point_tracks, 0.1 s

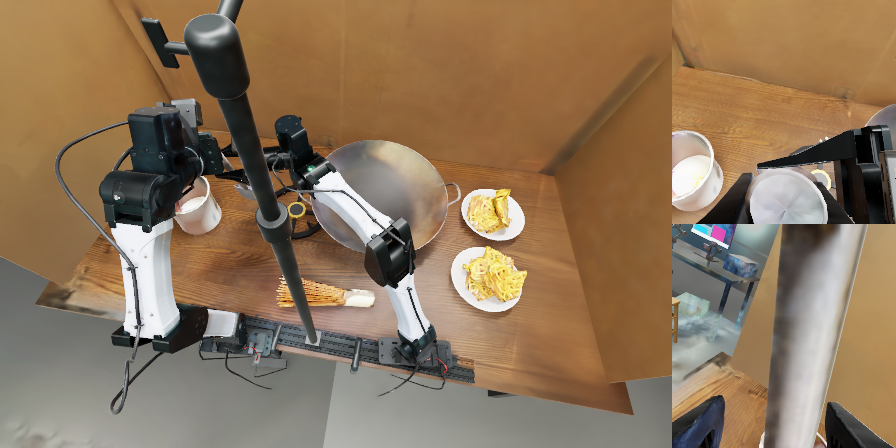R -265 -136 740, -99 12 -5, -12 -98 16, 48. L -261 -161 650, -3 -49 87, 99 -10 -2, 24. Camera 984, 0 -51 -86
0: (273.3, 159.5, 0.746)
1: (222.3, 179.1, 0.734)
2: (220.3, 151.2, 0.745)
10: (185.2, 164.3, 0.546)
11: (218.2, 143.4, 0.650)
12: (197.0, 145.8, 0.651)

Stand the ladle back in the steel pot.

0: (285.9, 159.0, 0.749)
1: (234.9, 177.7, 0.738)
2: (233.5, 150.2, 0.750)
10: (183.9, 165.5, 0.544)
11: (212.2, 144.8, 0.647)
12: (202.6, 145.9, 0.648)
